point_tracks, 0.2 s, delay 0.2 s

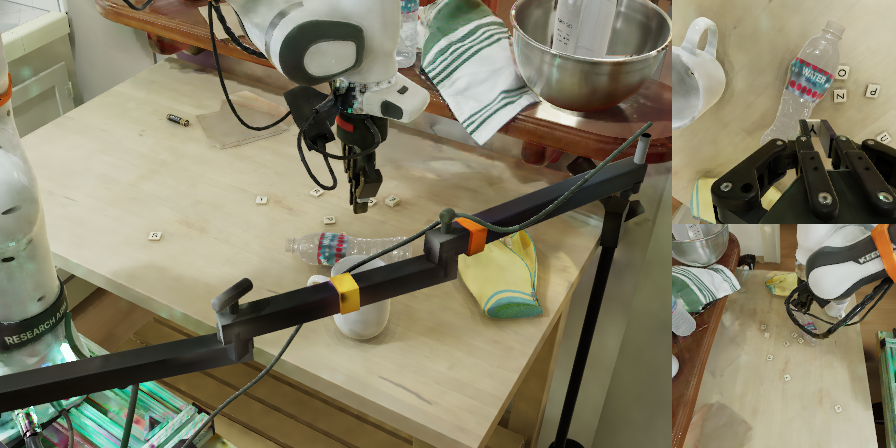R 34 -34 1209, -1 81 59, -25 -57 78, 17. Camera 811, 0 -80 -60
0: (361.5, 131.9, 1.138)
1: (362.3, 208.6, 1.194)
2: (355.6, 195.0, 1.223)

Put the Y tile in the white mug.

0: (357.2, 140.5, 1.069)
1: (357.4, 217.5, 1.134)
2: (353.5, 209.5, 1.149)
